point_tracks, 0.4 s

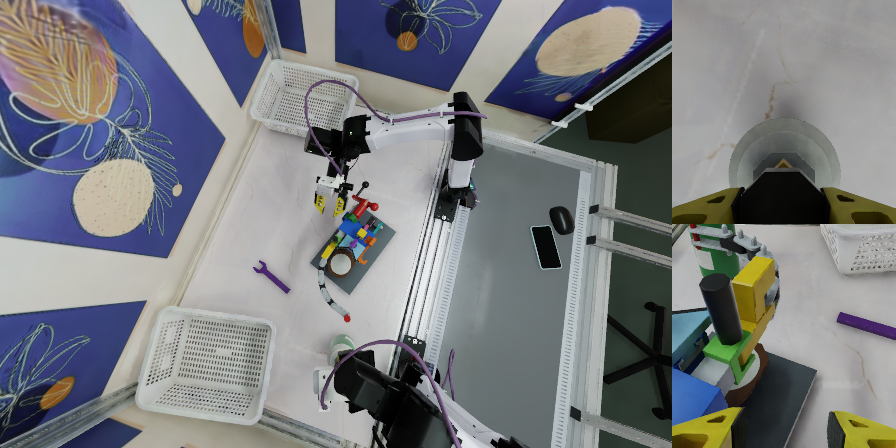R -20 -34 680, -22 96 18, -97 -24 8, 31. L 14 336 566, -45 24 86, -4 -97 25, 30. Camera 847, -1 -23 -97
0: (338.3, 169.2, 0.659)
1: (337.6, 214.1, 0.678)
2: (320.1, 209.9, 0.683)
10: (372.0, 385.3, 0.463)
11: (341.5, 356.4, 0.572)
12: (342.6, 380.3, 0.560)

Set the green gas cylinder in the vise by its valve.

0: (338.3, 169.2, 0.659)
1: (337.8, 214.2, 0.678)
2: (320.0, 209.9, 0.683)
10: (397.8, 396.6, 0.444)
11: (362.4, 361.9, 0.552)
12: (360.1, 371.2, 0.548)
